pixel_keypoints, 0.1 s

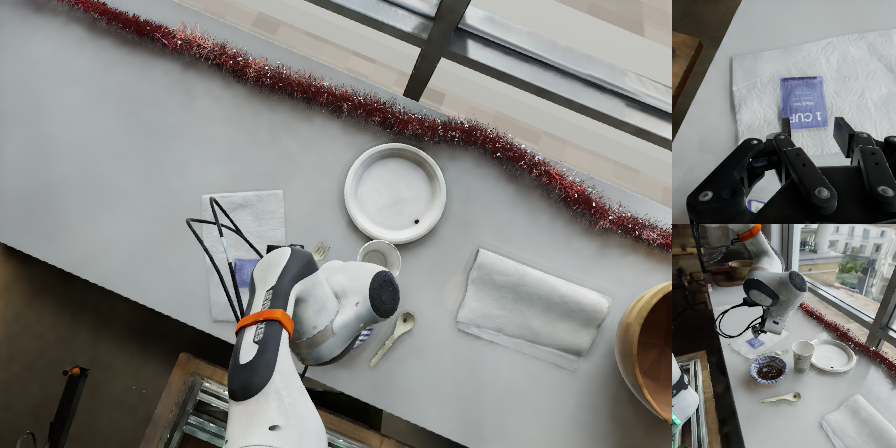R -127 109 968, -58 3 81, 7 -99 9, 45. Camera 1065, 1 -8 -100

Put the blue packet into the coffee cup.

R466584514434615511437543514
